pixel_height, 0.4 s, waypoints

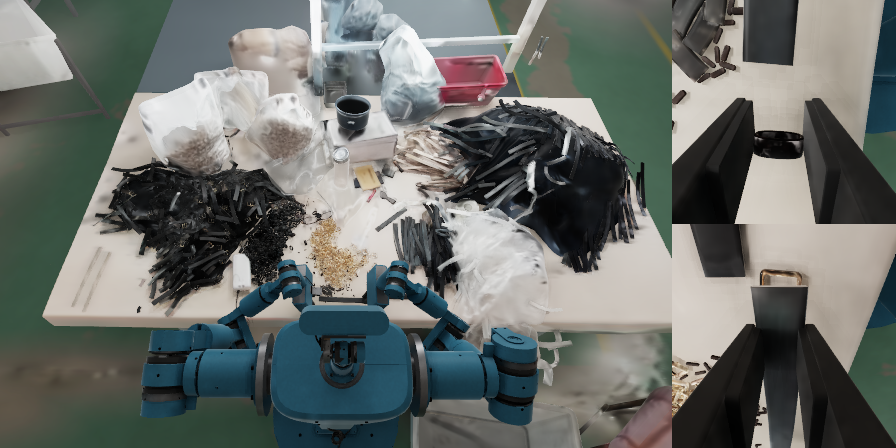R 128 1343 478, -26 97 1, -1 0 -100, 15. L -76 1349 479, 21 98 0, 1 0 -100, 22. Camera 1396, 1 86 51, 100 -1 0

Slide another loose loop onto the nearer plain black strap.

R366299053500500500494 L317298048500500500493
